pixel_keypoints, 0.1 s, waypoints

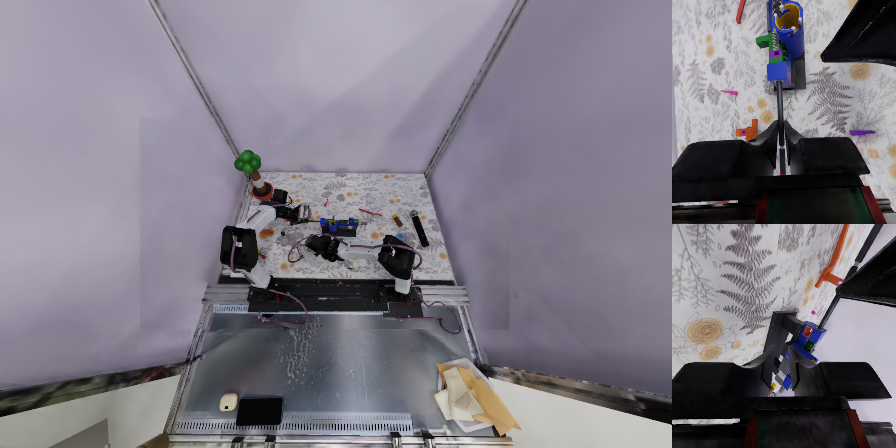R -55 69 989, -29 -20 94, -27 -92 -28, 24. L -150 -18 1010, 78 19 60, -3 96 -26, 9. Camera 972, 0 -50 -87

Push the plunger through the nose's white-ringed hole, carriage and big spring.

R495531500490524498488517502 L452487500474497501474494497
